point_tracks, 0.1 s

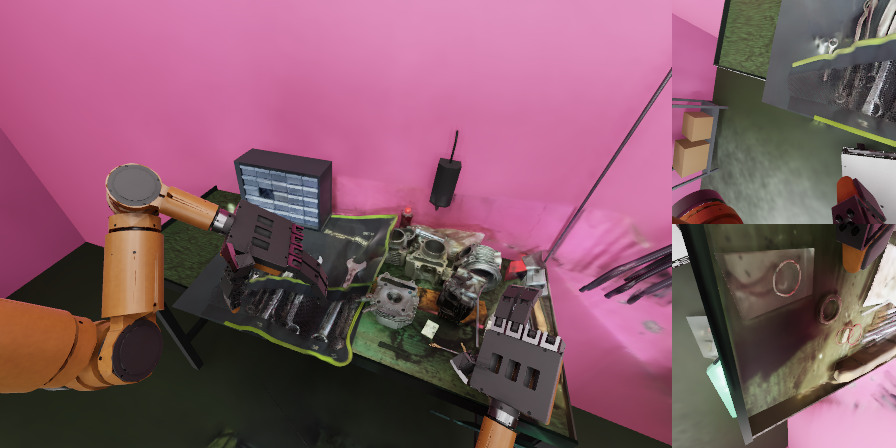R 395 285 670, 46 39 80, -78 60 16, 150, tips -94 -52 164, -184 -206 114, -159 -230 112, -37 -90 43, -19 -109 35. L -164 151 630, -43 78 44, 64 -8 76, 151, tips -95 46 167, -183 207 115, -159 231 111, -36 90 43, -18 109 35. Base. Camera 698, -1 -77 -64
0: (507.9, 344.4, 0.574)
1: (540.5, 327.7, 0.656)
2: (475.7, 367.0, 0.683)
3: (-0.094, -0.052, 0.164)
4: (-0.184, -0.206, 0.114)
5: (-0.159, -0.230, 0.112)
6: (-0.037, -0.090, 0.043)
7: (-0.019, -0.109, 0.035)
10: (279.7, 252.4, 0.577)
11: (290.4, 284.3, 0.696)
12: (223.4, 304.8, 0.565)
13: (-0.095, 0.046, 0.167)
14: (-0.183, 0.207, 0.115)
15: (-0.159, 0.231, 0.111)
16: (-0.036, 0.090, 0.043)
17: (-0.018, 0.109, 0.035)
base: (0.000, 0.000, 0.000)

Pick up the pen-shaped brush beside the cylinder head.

0: (507.8, 344.3, 0.575)
1: (539.7, 327.1, 0.658)
2: (475.6, 367.0, 0.684)
3: (-0.093, -0.052, 0.164)
4: (-0.183, -0.205, 0.115)
13: (-0.094, 0.046, 0.167)
